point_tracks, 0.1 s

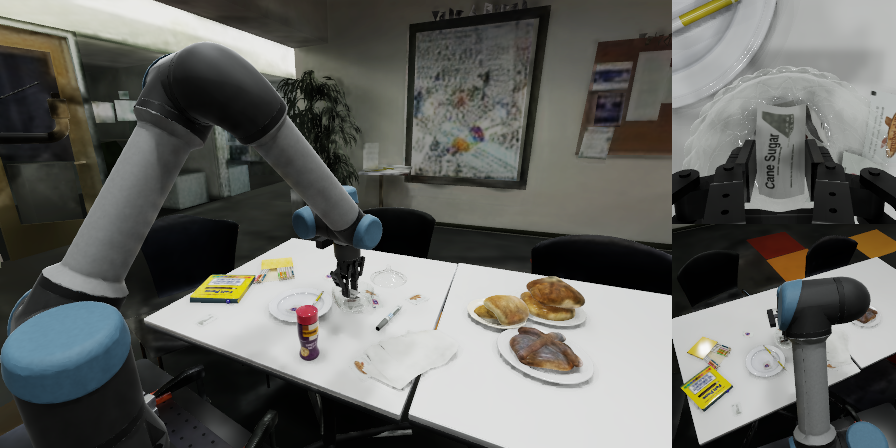R 41 190 971, 8 94 34, 65 -31 69, 29. Camera 527, -3 -96 -29
0: (347.4, 251.5, 0.930)
1: (344.8, 292.3, 0.954)
2: (355.2, 285.0, 0.988)

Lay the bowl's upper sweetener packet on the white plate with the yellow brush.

0: (347.4, 249.1, 0.928)
1: (345.8, 289.5, 0.955)
2: (354.5, 283.3, 0.983)
